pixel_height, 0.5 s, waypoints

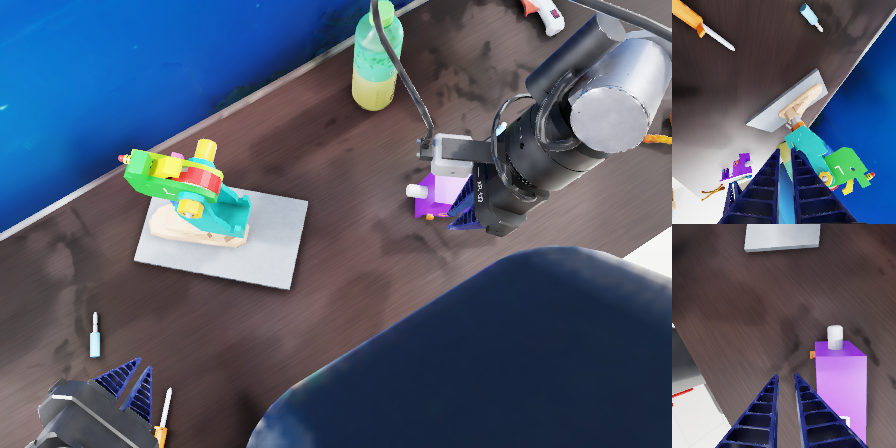R 150 785 247, -48 86 -17, 5 22 97, 18. L -213 713 51, 9 75 65, -71 -41 57, 13. Camera 878, 0 96 29, 100 0 0

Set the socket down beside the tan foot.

R453218093500500500501 L145395148495491496542
